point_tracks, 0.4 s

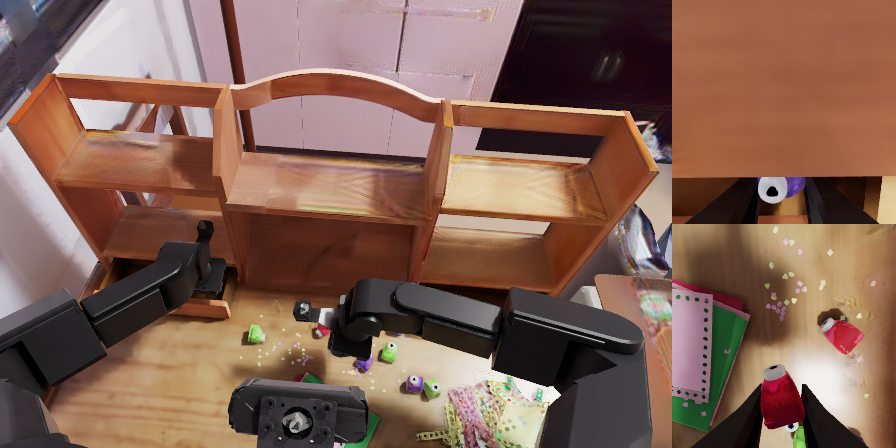R 8 221 833, -27 58 77, 15 -77 62, 28. L -265 128 954, 1 40 92, 100 7 -4, 29. Camera 859, 2 -62 -78
0: (360.7, 318.1, 0.740)
1: (338.3, 358.1, 0.818)
2: (342.1, 333.6, 0.848)
10: (191.5, 267.4, 0.844)
11: (220.1, 286.6, 0.953)
12: (196.8, 284.7, 0.955)

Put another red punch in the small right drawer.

0: (363.6, 316.4, 0.735)
1: (340.8, 353.7, 0.816)
2: (343.8, 334.5, 0.839)
10: (191.4, 267.5, 0.844)
11: (217.4, 286.5, 0.954)
12: (199.4, 285.1, 0.955)
